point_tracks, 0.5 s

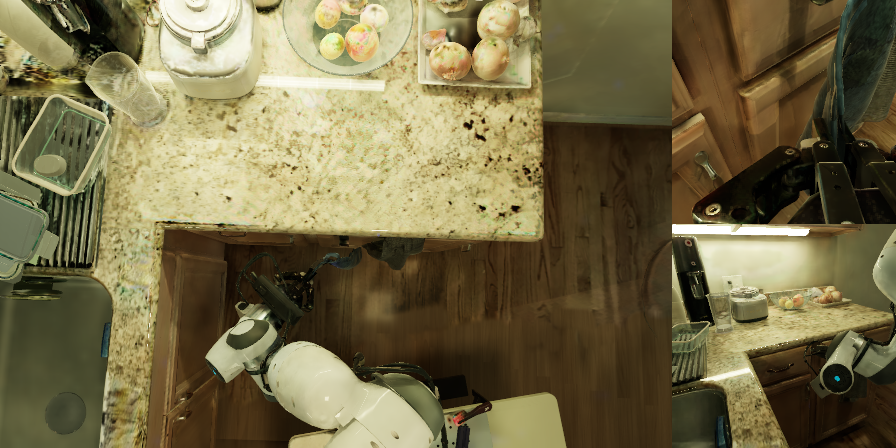R -67 135 1182, 56 -53 63, 73 67 -8, 8. Camera 1044, 1 -12 -99
0: (281.5, 304.3, 1.106)
1: (306.6, 271.3, 1.184)
2: (314.4, 278.6, 1.181)

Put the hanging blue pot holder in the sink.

0: (283.5, 307.2, 1.093)
1: (310.6, 274.7, 1.168)
2: (316.1, 280.1, 1.166)
